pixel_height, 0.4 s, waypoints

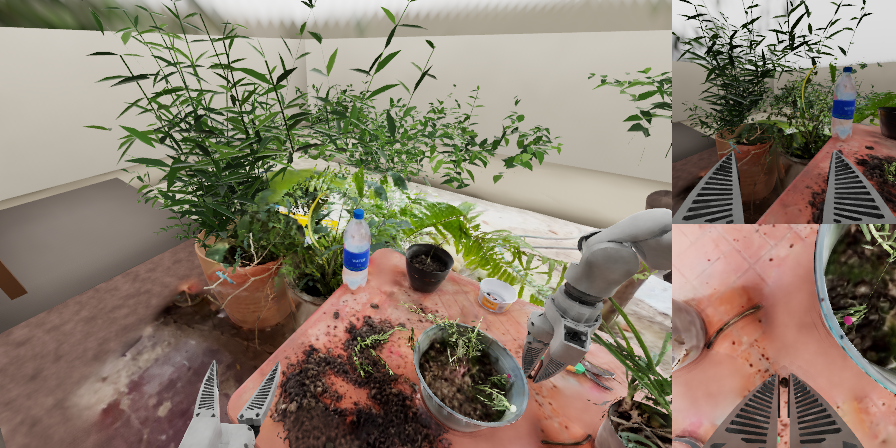R 456 635 342, -5 99 -8, -83 0 55, 11. L -184 548 309, 0 14 99, 100 0 0, 119. Base. Camera 685, 0 54 84, 100 0 0

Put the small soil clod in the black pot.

R493303136510503493498 L246368137 B500500499
